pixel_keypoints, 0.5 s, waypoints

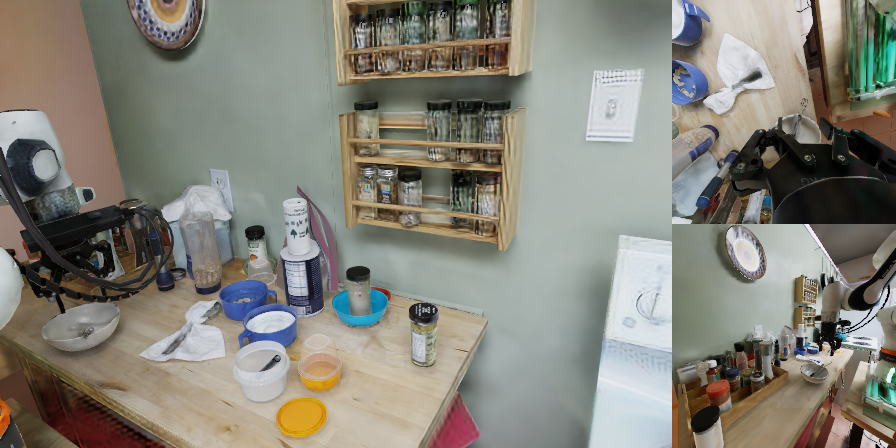R -470 143 843, 9 93 36, -74 30 -59, 64. Camera 528, -7 -93 -35

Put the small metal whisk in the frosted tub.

R225527501267602501219627500
